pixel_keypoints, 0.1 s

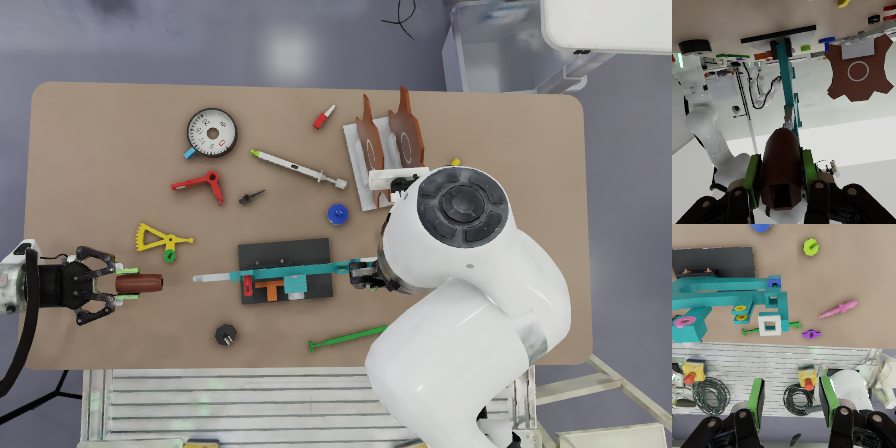R 83 81 691, -4 28 96, 99 -9 6, 48. L -362 106 855, 98 -1 19, -1 -100 3, 33. Camera 1020, 6 -8 -99

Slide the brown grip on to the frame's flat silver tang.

R573558500532587500581580500 L237594509308579499308596499
